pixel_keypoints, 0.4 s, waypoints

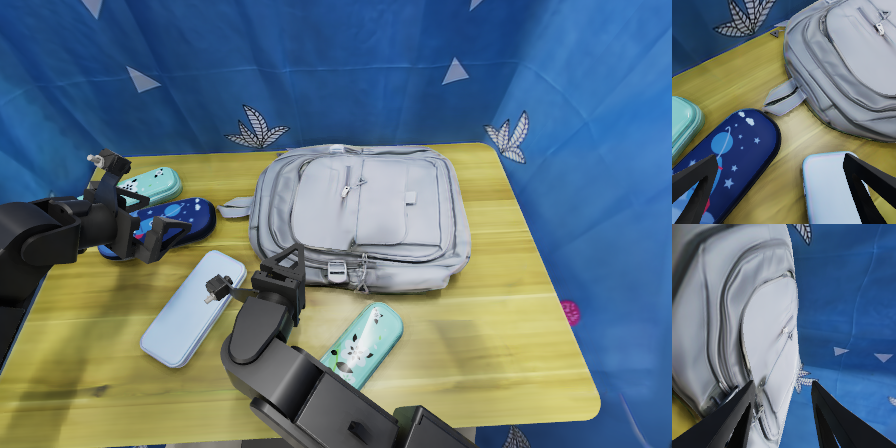R -64 57 491, 25 -64 72, 7 -73 -68, 43. L -288 -15 498, 39 -16 91, 85 45 -28, 99. Base. Camera 565, -1 -50 -87

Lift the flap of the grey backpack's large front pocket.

R432648508462572510461532503 L247507508355514505305465508
